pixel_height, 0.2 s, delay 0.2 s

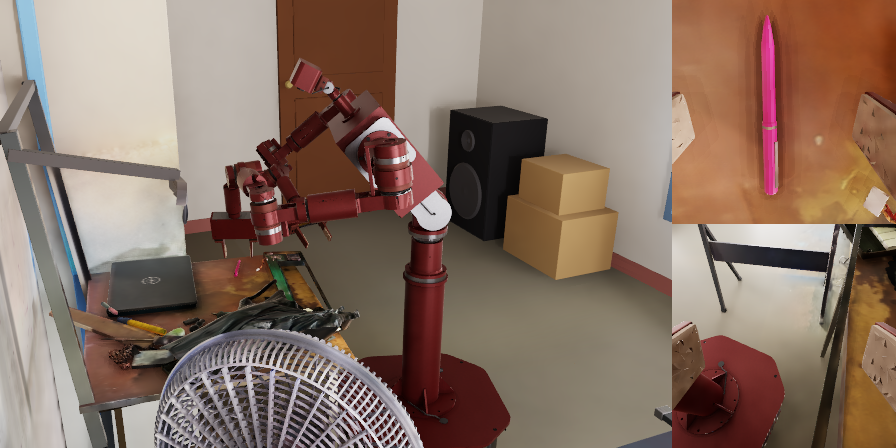R -58 763 1951, 47 56 -69, -85 6 -52, 74. L -306 820 1984, 0 97 26, 100 -1 2, 74. Base. Head 0 63. Camera 876, 0 34 94, 100 0 0

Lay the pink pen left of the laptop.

R317239113500500500500 L238253055500500500460 B500500500 E500500
